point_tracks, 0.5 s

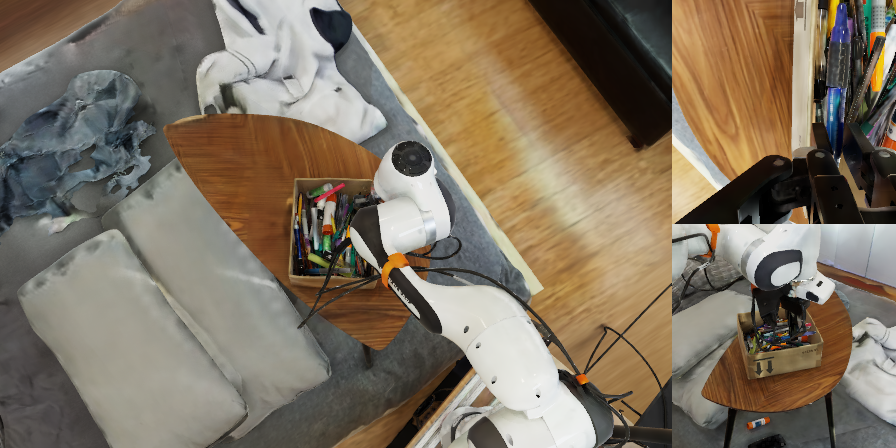R 94 -22 1403, -9 26 96, -99 -6 -8, 11. Camera 1503, 0 -26 -97
0: (388.8, 197.4, 1.287)
1: (386.2, 214.4, 1.404)
2: (372.3, 213.5, 1.402)

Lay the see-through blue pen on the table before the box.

0: (416.5, 209.6, 1.293)
1: (397.5, 224.3, 1.406)
2: (389.0, 223.2, 1.401)
